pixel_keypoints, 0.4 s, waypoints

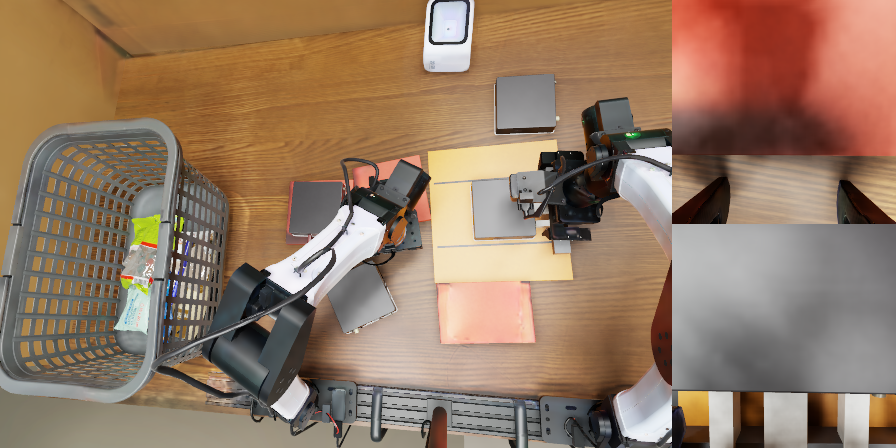R 369 -34 784, -9 21 97, 0 -98 21, 100. L 114 27 855, 23 15 96, 96 -17 -21, 50. Camera 858, -24 -21 -95

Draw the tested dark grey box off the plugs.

R742442507703516507698430504
